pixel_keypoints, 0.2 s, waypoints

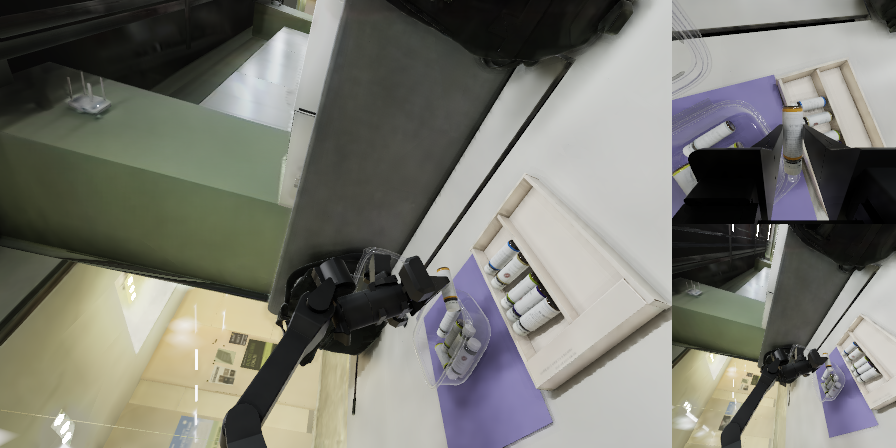R 188 110 569, 94 -22 25, 9 -55 -83, 20. Camera 390, -96 -25 -13

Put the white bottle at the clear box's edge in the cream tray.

R560577428616550439628550440
